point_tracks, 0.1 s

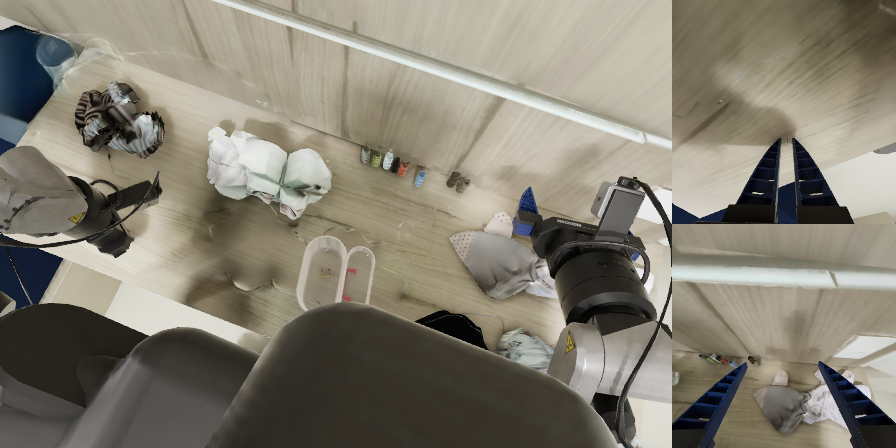R 339 -29 681, 18 -61 77, 97 23 -5, 102. L -420 24 919, -1 26 97, 60 77 -20, 15. Camera 906, 0 -26 -97
0: (583.4, 258.3, 0.588)
1: (523.7, 195.0, 0.684)
2: (606.0, 213.6, 0.677)
10: (96.0, 220.1, 0.803)
11: (130.4, 243.0, 0.915)
12: (121.5, 229.2, 0.922)

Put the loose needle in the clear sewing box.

10: (96.2, 220.1, 0.803)
11: (129.0, 240.2, 0.916)
12: (124.0, 232.4, 0.921)
